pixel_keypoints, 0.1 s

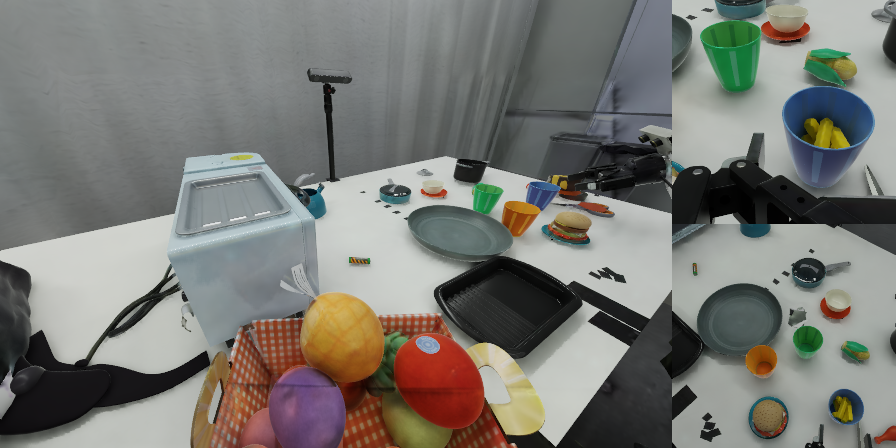R 697 -123 687, -77 13 62, 52 -45 73, 86. Camera 361, -2 -86 -51

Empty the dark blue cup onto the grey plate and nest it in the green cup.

R774429550719453546713437542
